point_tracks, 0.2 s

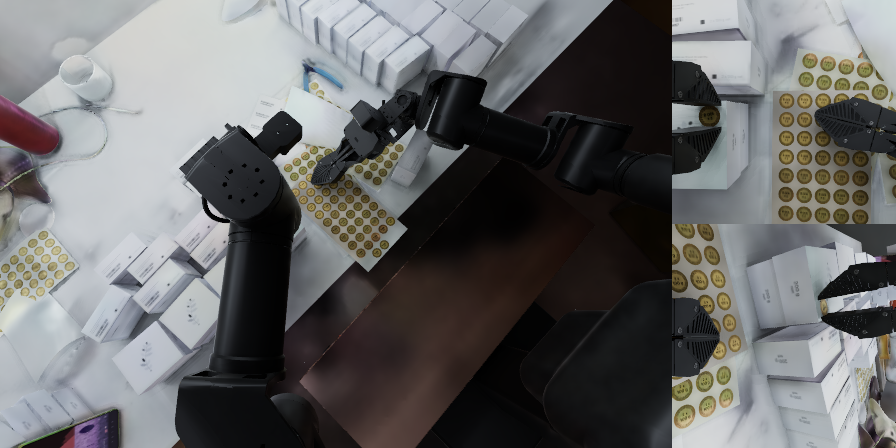R -42 -102 779, -72 56 42, -51 -83 23, 0. L -130 -31 675, 0 22 98, 73 67 -14, 20. Camera 763, 0 -21 -98
0: (356.5, 146.5, 0.728)
1: (320.2, 183.6, 0.776)
2: (316.0, 176.7, 0.781)
10: (258.5, 189.6, 0.558)
11: (278.7, 215.1, 0.672)
12: (264.7, 201.9, 0.678)

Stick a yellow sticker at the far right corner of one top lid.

0: (356.9, 146.9, 0.730)
1: (320.8, 183.9, 0.778)
2: (316.6, 177.0, 0.783)
10: (258.7, 190.3, 0.561)
11: (278.1, 214.6, 0.676)
12: (265.8, 203.2, 0.681)
